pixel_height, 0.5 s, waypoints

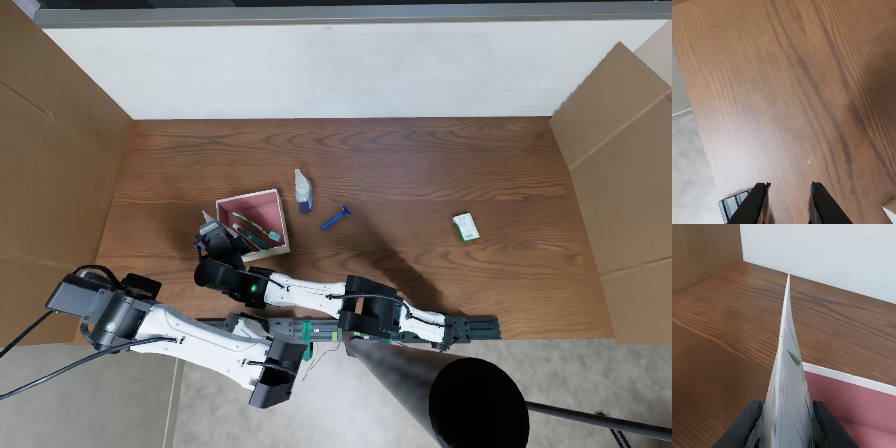R -308 703 224, -49 27 83, 86 -2 51, 18. L -440 641 49, -53 83 19, 33 0 95, 19. Camera 907, 0 95 32, 100 0 0

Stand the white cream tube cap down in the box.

R221236175500502500482 L135297267500500500501
